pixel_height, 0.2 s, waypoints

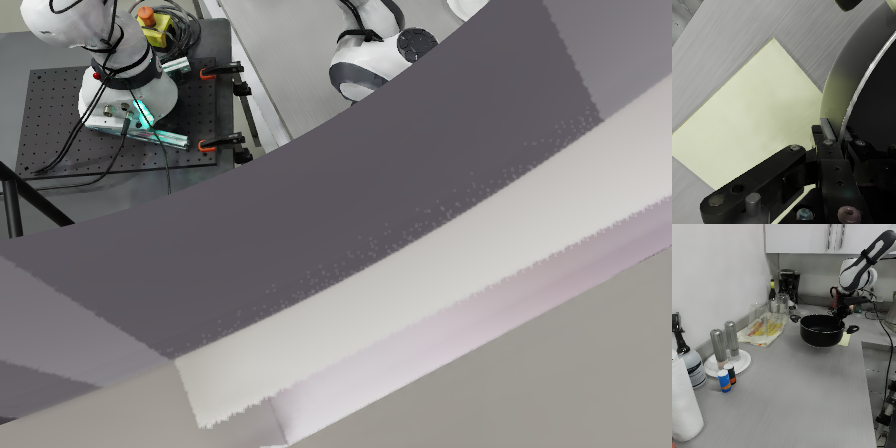R 130 964 550, 1 100 0, 39 -1 92, 4. Camera 1100, 0 92 38, 100 0 0

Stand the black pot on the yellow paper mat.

R401178139500499501496
